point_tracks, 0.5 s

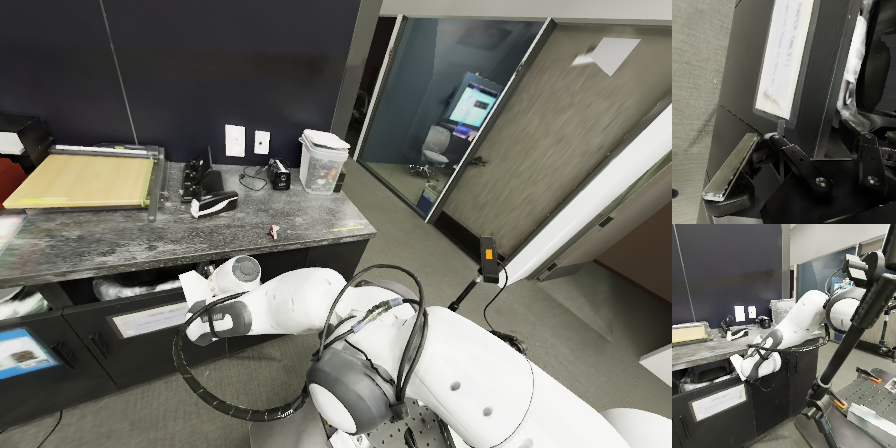R -445 230 789, -65 35 68, -39 -91 9, 66. Camera 565, 25 -78 -57
0: (219.3, 283.7, 0.708)
1: (213.4, 301.0, 0.785)
2: (205.0, 278.0, 0.793)

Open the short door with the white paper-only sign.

0: (216.6, 282.3, 0.726)
1: (211.1, 299.3, 0.804)
2: (203.1, 276.8, 0.812)
